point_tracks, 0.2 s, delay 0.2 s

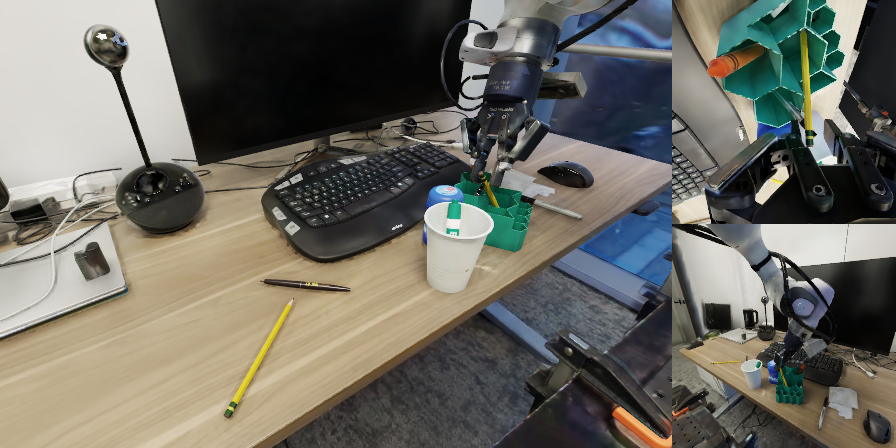R 236 -73 562, -21 96 16, 55 25 -80, 30. Camera 370, -4 -84 -54
0: (508.5, 99.0, 0.542)
1: (473.1, 175.1, 0.582)
2: (501.4, 179.9, 0.542)

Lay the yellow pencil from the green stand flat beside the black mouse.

0: (508.5, 99.1, 0.542)
1: (481.0, 176.6, 0.570)
2: (492.6, 178.6, 0.554)
